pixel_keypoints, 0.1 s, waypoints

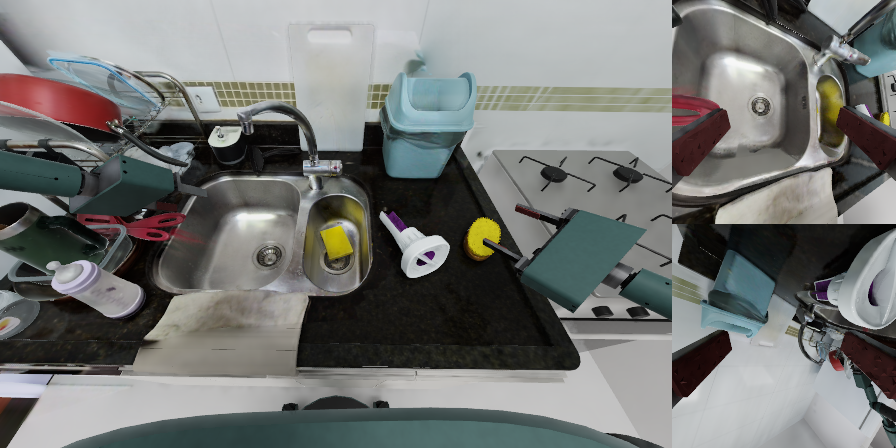R 327 6 437, -52 -46 72, -72 69 -8, 86. L -320 -50 484, 38 7 92, 89 -29 -35, 86. Base. Head 0 52. Camera 512, 0 -62 -78

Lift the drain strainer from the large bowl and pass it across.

R752559499688476499651533500 L315453600388473594352474575 B500500500 E500496
